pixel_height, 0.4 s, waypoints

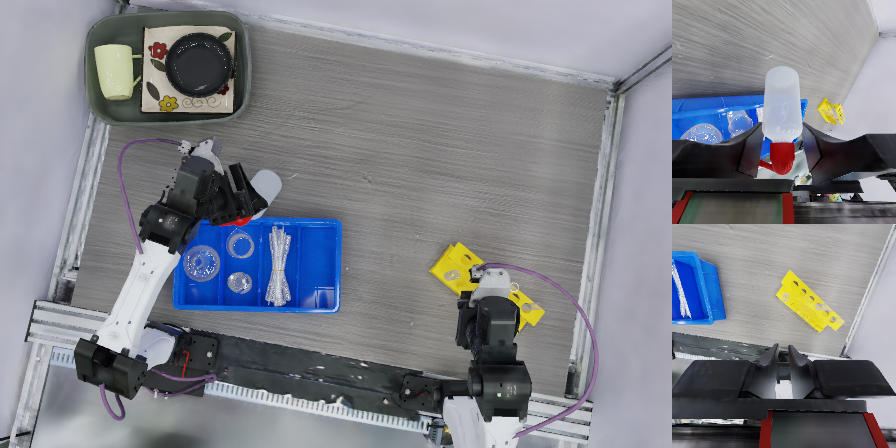R 252 1256 -15, 1 85 53, 100 0 -2, 16. L -161 1329 200, 47 80 38, 83 -55 13, 56. Camera 1526, 1 99 12, 100 -1 0

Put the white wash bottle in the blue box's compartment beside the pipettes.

R470316271500500500501 L279230221445456507459
